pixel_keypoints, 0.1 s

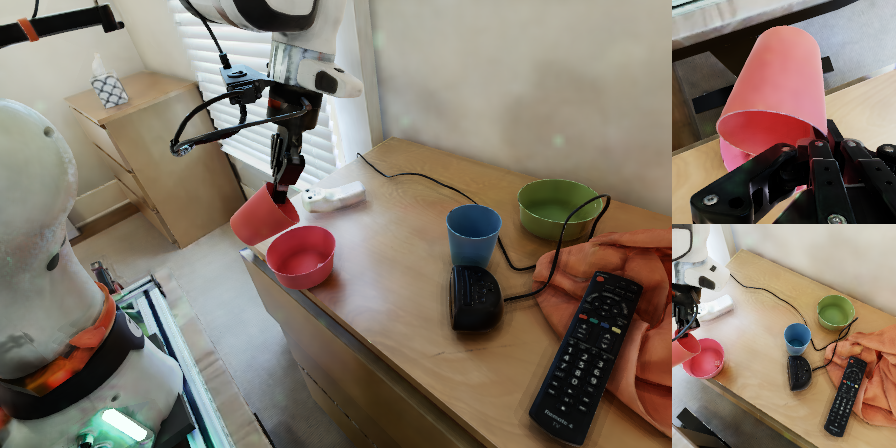R -91 -46 588, -22 88 43, -31 -48 82, 5. Camera 441, -18 -77 -61

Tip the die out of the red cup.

R467316486467436502465429495
